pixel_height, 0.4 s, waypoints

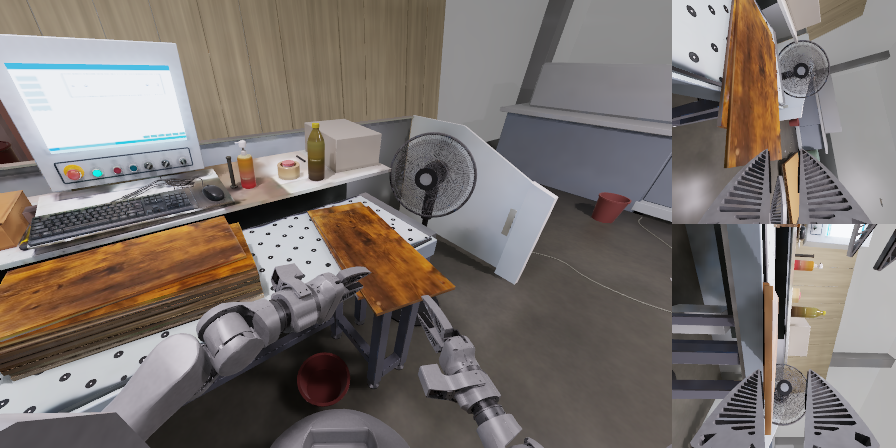R 239 572 496, -21 -4 98, -2 -100 -4, 59. L 61 456 486, 66 31 69, 35 -93 8, 37. Base. Camera 615, 0 53 85, 100 0 0

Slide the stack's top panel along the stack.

R426308051500500500501 L344264198495499518495 B500500500
